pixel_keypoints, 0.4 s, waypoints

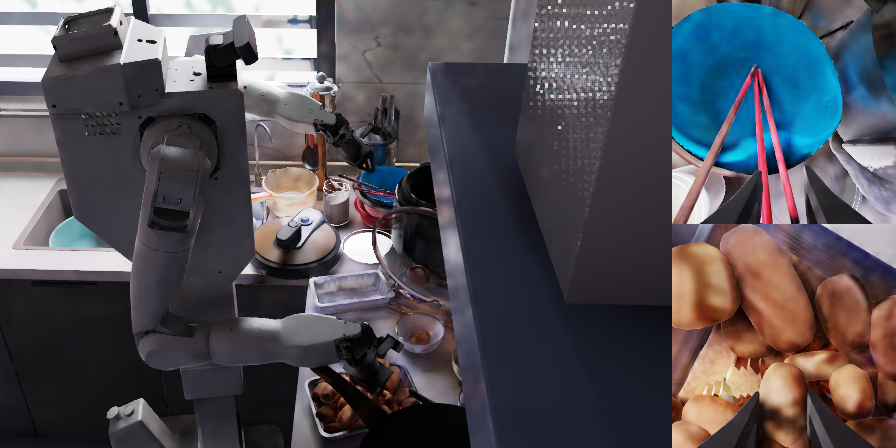R 91 392 1727, 22 67 71, 68 41 -60, 28. L 101 -169 2231, 54 56 63, 52 37 -77, 25. Camera 1356, 0 -83 -56

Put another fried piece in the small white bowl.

R531694493534729492546743495 L512381500538422498528413502
